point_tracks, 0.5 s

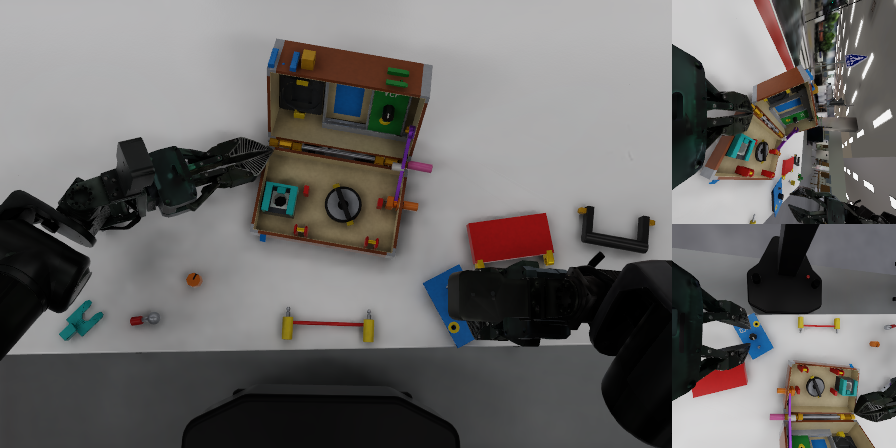R 184 108 776, -28 15 95, 5 -98 17, 30. L -103 -101 835, 86 -32 40, 40 90 -14, 0. Camera 843, 2 -17 -98
0: (525.7, 303.3, 0.662)
1: (472.7, 323.4, 0.772)
2: (473.1, 286.2, 0.780)
10: (184.9, 178.3, 0.787)
11: (267.5, 160.4, 0.833)
12: (262.2, 148.1, 0.836)

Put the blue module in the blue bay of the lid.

0: (513.6, 303.4, 0.685)
1: (464.6, 323.5, 0.795)
2: (465.0, 287.1, 0.803)
10: (184.0, 183.5, 0.795)
11: (265.5, 166.3, 0.844)
12: (260.2, 154.3, 0.847)
